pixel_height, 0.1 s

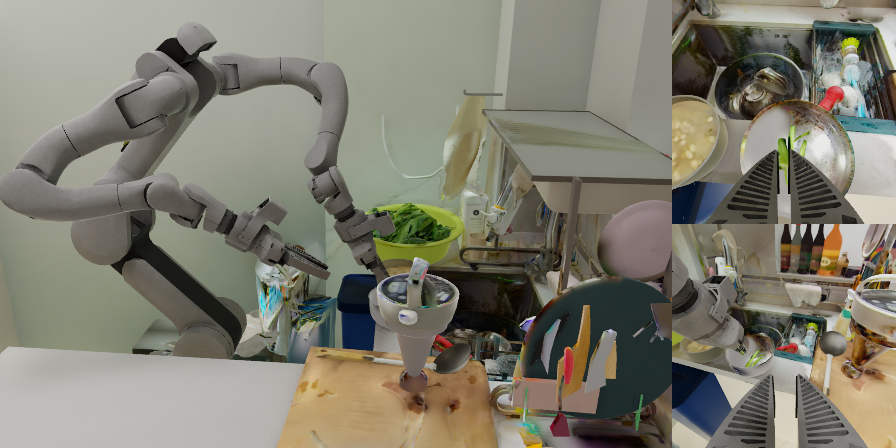R -32 586 1290, 84 53 14, 16 0 -99, 29. L 147 714 1449, 50 87 0, -2 1 -100, 13. Camera 796, 0 34 94, 100 0 0

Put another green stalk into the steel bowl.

R322271210500500500501 L391293071500500500495
